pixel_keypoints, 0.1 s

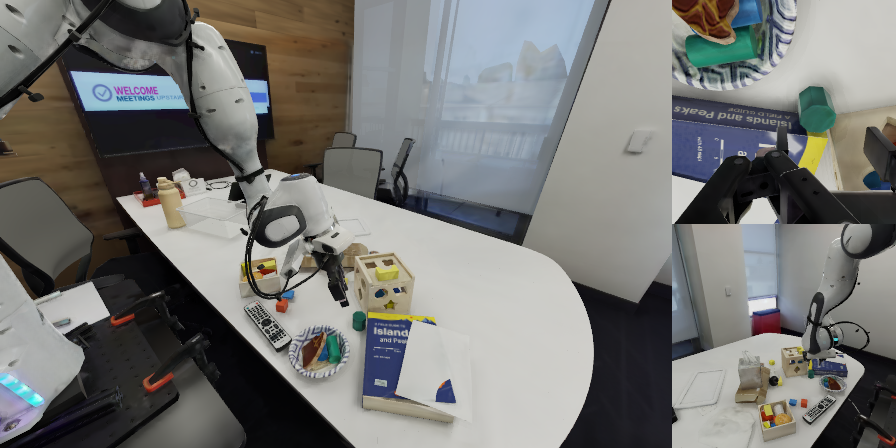R 22 194 690, 31 87 39, 0 -41 91, 58. Camera 591, -1 -90 -43

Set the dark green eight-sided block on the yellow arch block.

R499563531515631524514599531
